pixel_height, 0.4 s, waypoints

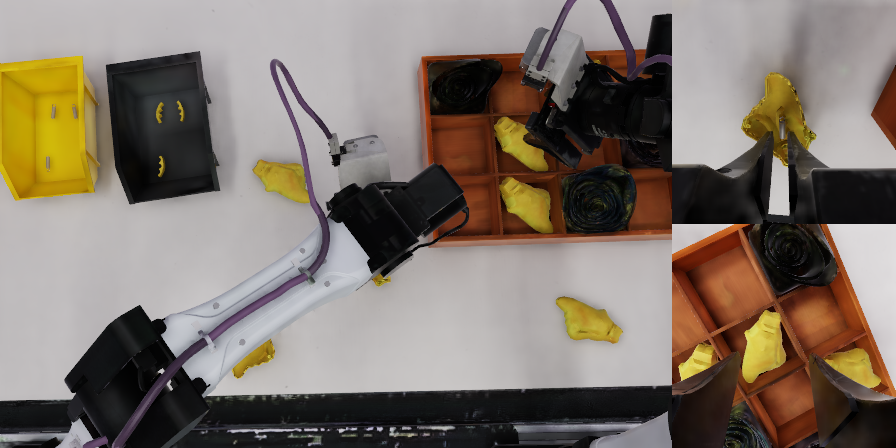R 251 740 281, -58 72 38, 43 -12 90, 58. L 41 819 124, -5 96 27, 98 -1 20, 11. Camera 863, 0 98 19, 100 0 0

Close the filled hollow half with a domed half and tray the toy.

R568154149510498483501 L327217104512506493510
